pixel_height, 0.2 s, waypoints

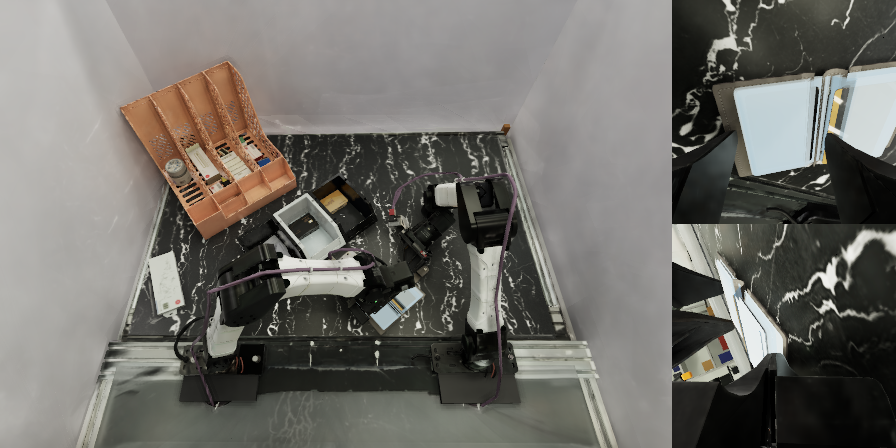R 172 949 409, -70 51 -50, 40 86 32, 0. L 86 936 315, 2 96 29, 77 -20 61, 70. Camera 962, -2 86 51, 100 2 0

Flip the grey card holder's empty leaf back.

R405272008503499500500 L375303035501499499499
